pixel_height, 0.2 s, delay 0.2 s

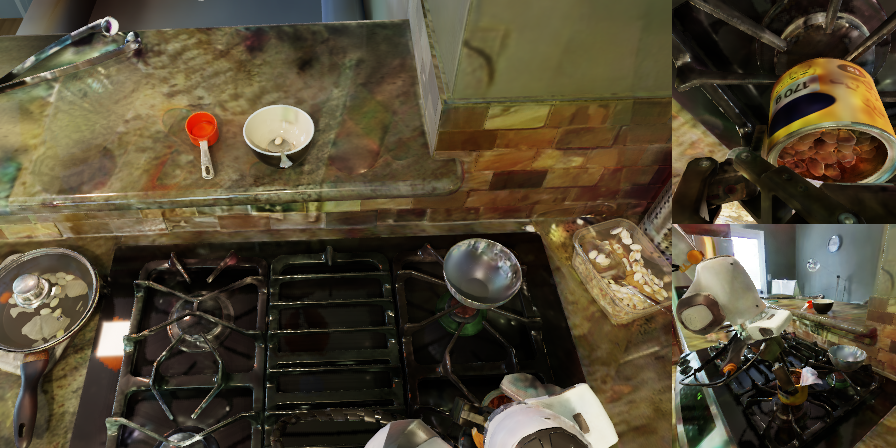R 226 778 253, 18 90 40, -92 0 39, 89. Camera 873, 0 79 61, 100 1 0

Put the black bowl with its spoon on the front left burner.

R510422110500500500500
